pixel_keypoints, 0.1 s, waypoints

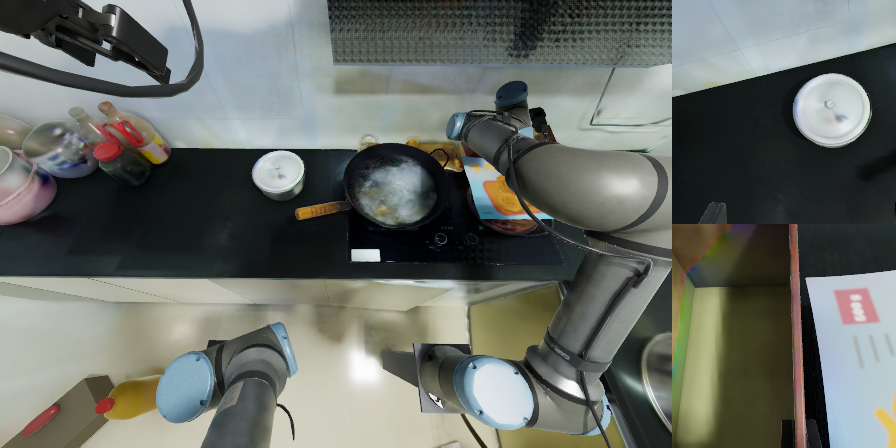R 668 -271 893, 57 33 75, -3 92 -39, 5. L -265 -201 298, -7 -9 99, 97 21 9, 87. Camera 773, 0 -46 -89

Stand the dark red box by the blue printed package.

R670367505670394501671398506 L173142499337285499254252500
